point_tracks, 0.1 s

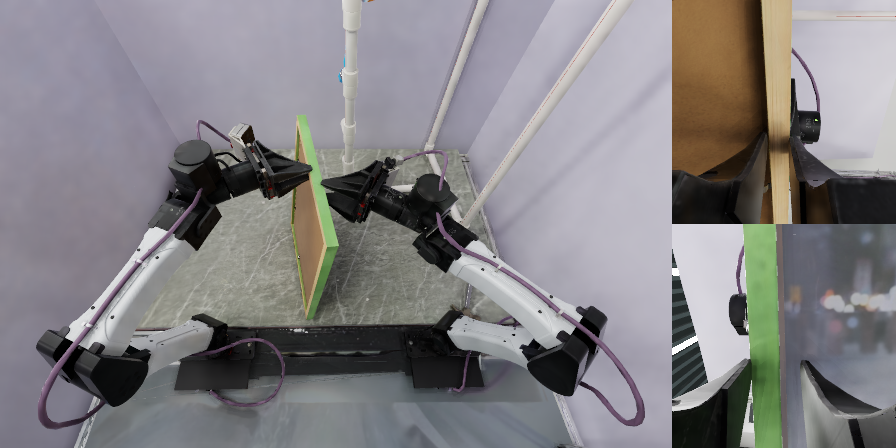R -15 -67 552, -89 -44 15, -15 57 81, 35. L -62 -104 557, 87 -40 28, 3 -53 -85, 16. Camera 855, 2 -52 -86
0: (385.0, 216.3, 0.534)
1: (330.3, 179.3, 0.530)
2: (326.7, 198.5, 0.574)
10: (245.0, 193.1, 0.524)
11: (303.7, 164.0, 0.542)
12: (304.9, 176.7, 0.572)

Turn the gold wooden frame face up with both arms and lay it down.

0: (383.2, 214.1, 0.532)
1: (328.4, 176.9, 0.527)
2: (324.7, 195.7, 0.570)
10: (245.4, 194.0, 0.526)
11: (304.0, 167.9, 0.551)
12: (304.7, 174.9, 0.568)
